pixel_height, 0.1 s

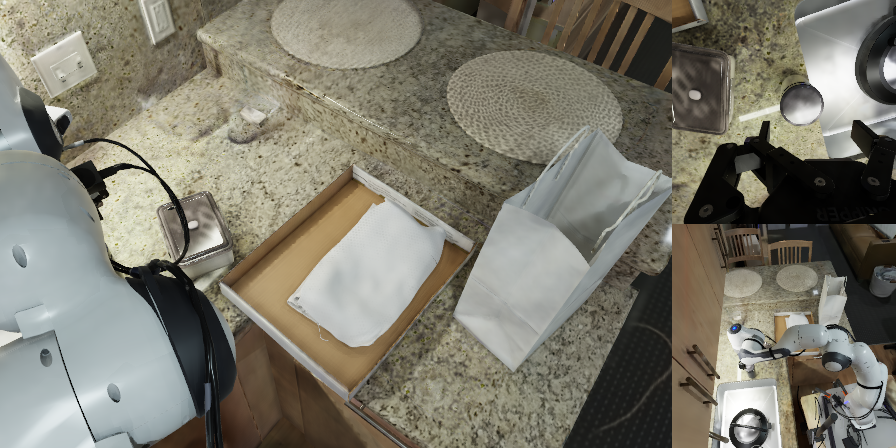R -435 725 534, 1 100 -1, -82 0 -58, 89. Camera 804, 0 80 60, 100 0 0

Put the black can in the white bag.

R074231076500500500501
